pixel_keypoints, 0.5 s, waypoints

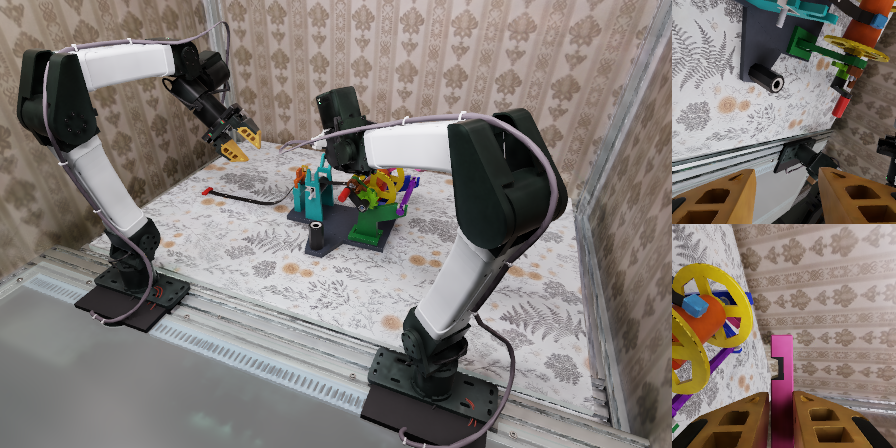R 84 -161 809, 39 -25 89, 26 -89 -37, 11. L -184 -158 850, 69 68 27, 73 -62 -29, 35. Camera 598, 0 -82 -58

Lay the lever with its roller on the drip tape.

R458457524475429516473416519 L385334528433386529413412491
